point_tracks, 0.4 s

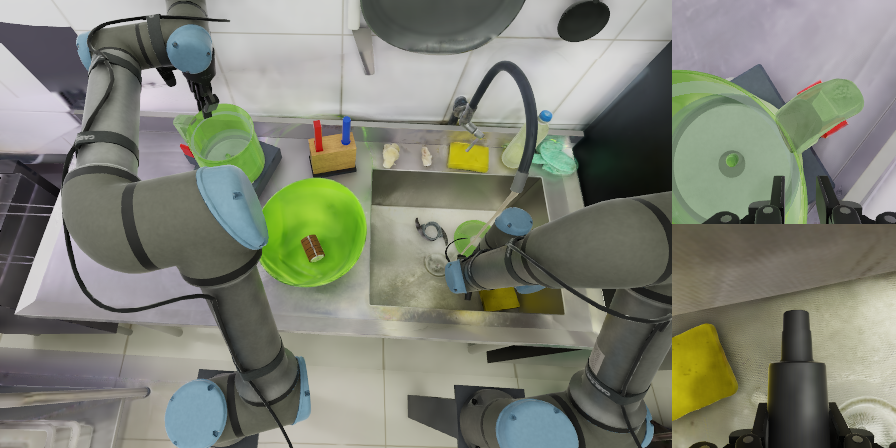R 411 162 1154, -6 56 83, -97 -23 9, 38. L -335 -290 964, -18 50 85, -58 -75 32, 24. Camera 1223, 0 -39 -92
0: (486.0, 258.0, 1.055)
1: (480.3, 279.5, 1.152)
2: (461.2, 274.9, 1.157)
10: (198.9, 70.4, 0.863)
11: (200.7, 104.6, 0.971)
12: (208.7, 115.9, 0.957)

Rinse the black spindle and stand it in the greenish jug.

0: (503.4, 250.1, 0.998)
1: (480.0, 268.5, 1.100)
2: (474.8, 263.6, 1.103)
10: (201.3, 59.7, 0.785)
11: (203.2, 95.3, 0.898)
12: (214.4, 112.2, 0.878)
